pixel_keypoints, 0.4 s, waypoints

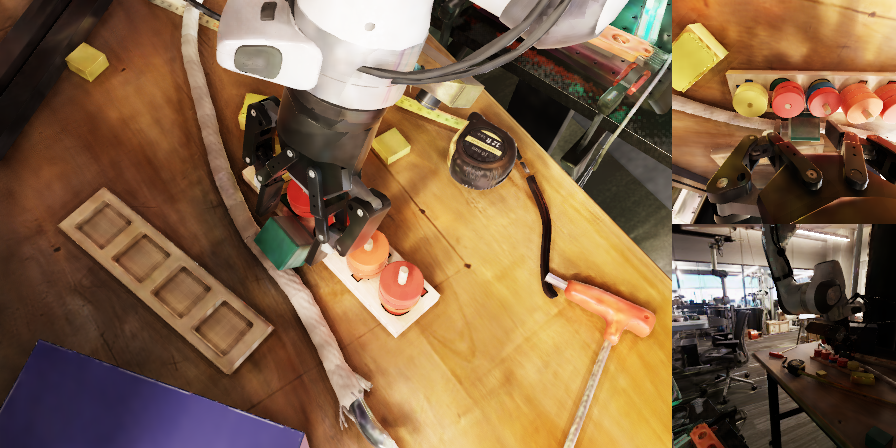R -38 5 562, -25 65 72, 67 65 -35, 58. Camera 537, 1 -45 -89

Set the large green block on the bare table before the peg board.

R486364502444505484461533517
